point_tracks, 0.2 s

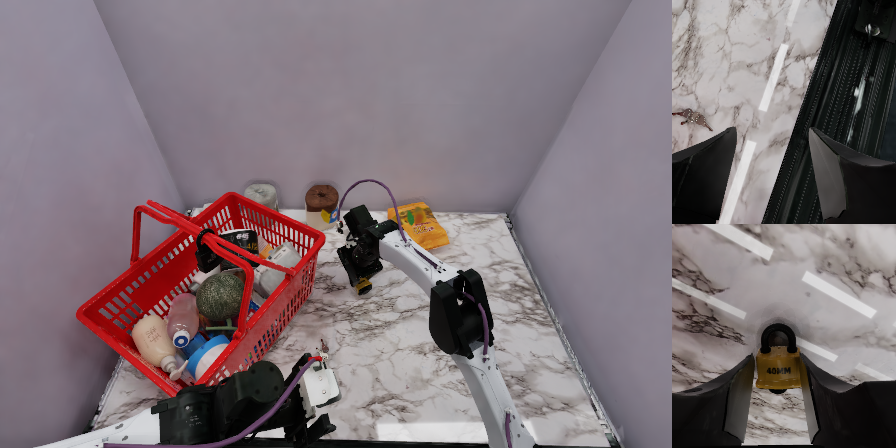R 67 153 956, -21 40 89, 87 -34 36, 44. L -18 335 611, 83 15 55, 31 68 -66, 68. Camera 826, 1 -70 -72
0: (371.8, 265.0, 0.849)
1: (349.7, 281.5, 0.945)
2: (368.3, 272.7, 0.967)
10: (264.8, 417.2, 0.545)
11: (333.7, 432.2, 0.582)
12: (319.5, 382.1, 0.640)

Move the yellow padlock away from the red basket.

0: (371.9, 267.5, 0.853)
1: (352.4, 284.0, 0.950)
2: (367.1, 277.0, 0.968)
10: (264.8, 417.1, 0.545)
11: (333.6, 432.0, 0.582)
12: (319.6, 382.3, 0.640)
